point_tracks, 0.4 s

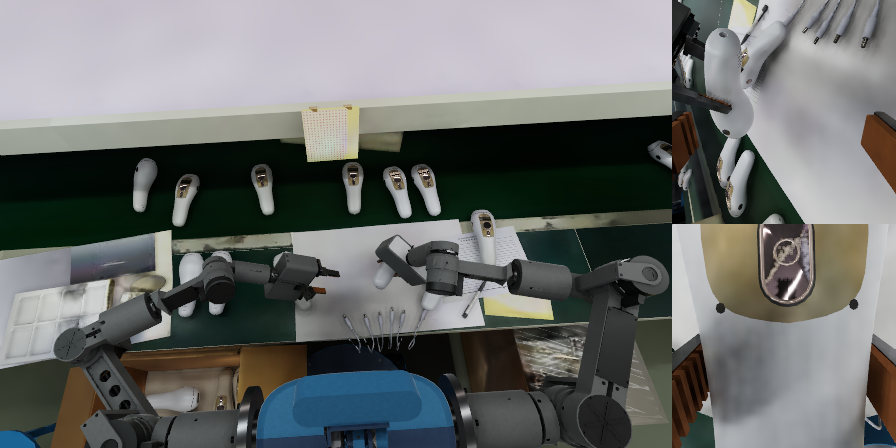R 144 118 1038, -26 23 94, 75 66 4, 51. L -21 153 982, 85 18 50, -48 67 57, 68. Camera 1124, -2 -46 -89
0: (407.4, 260.6, 0.926)
1: (378.7, 258.3, 1.037)
2: (397.9, 275.3, 1.040)
10: (285.8, 277.2, 0.923)
11: (320.2, 292.0, 1.007)
12: (335.9, 272.4, 0.957)

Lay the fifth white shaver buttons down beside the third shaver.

0: (407.3, 255.8, 0.922)
1: (378.3, 260.5, 1.025)
2: (385.3, 268.7, 1.027)
10: (284.1, 273.4, 0.916)
11: (321.4, 290.0, 0.992)
12: (334.5, 265.9, 0.949)
